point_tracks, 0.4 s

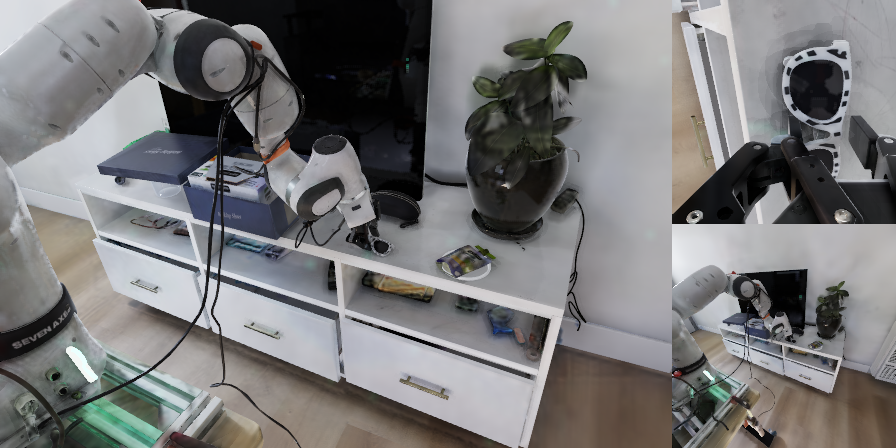R 91 41 1184, 30 59 75, 47 -78 42, 40. Camera 700, -7 -84 -54
0: (358.9, 211.7, 1.094)
1: (365.9, 249.1, 1.172)
2: (376.0, 230.7, 1.197)

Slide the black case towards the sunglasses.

0: (357.0, 210.1, 1.084)
1: (364.0, 247.9, 1.162)
2: (374.4, 229.4, 1.187)
